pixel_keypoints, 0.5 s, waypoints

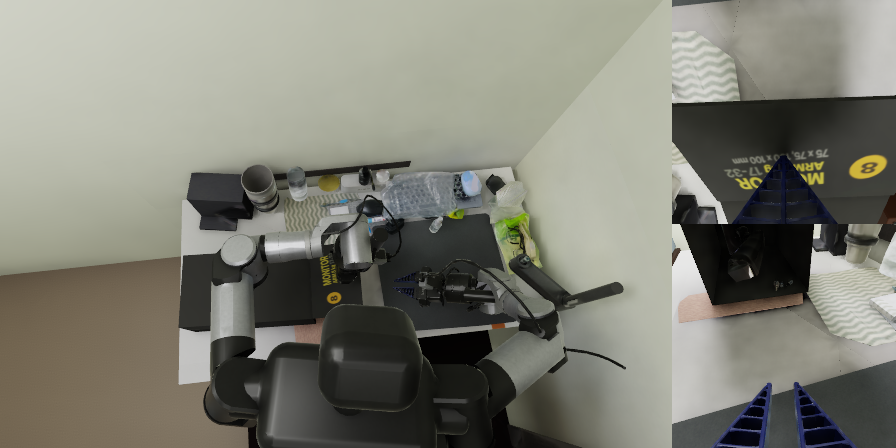R 192 193 1292, -92 0 40, 15 -93 34, 21. L 15 133 1196, -6 35 94, 6 94 -34, 0. Camera 1359, 0 -34 -94

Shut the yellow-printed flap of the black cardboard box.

R598593500559597501560583499 L502564577492583567492573567
